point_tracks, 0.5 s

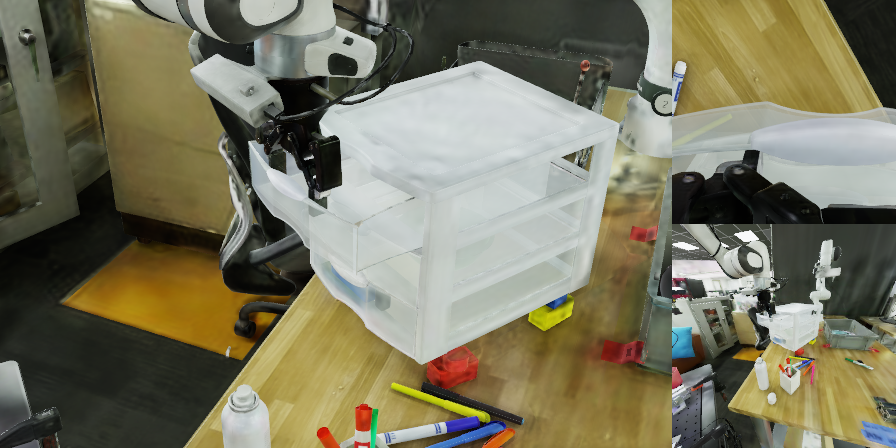R -47 -32 984, -2 85 53, -55 -45 70, 83. Camera 760, 0 -85 -53
0: (297.5, 105.8, 0.921)
1: (320.6, 216.6, 0.948)
2: (276.0, 180.1, 1.020)

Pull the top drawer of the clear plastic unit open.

0: (229.9, 118.5, 0.878)
1: (258.2, 233.9, 0.905)
2: (216.6, 195.2, 0.978)
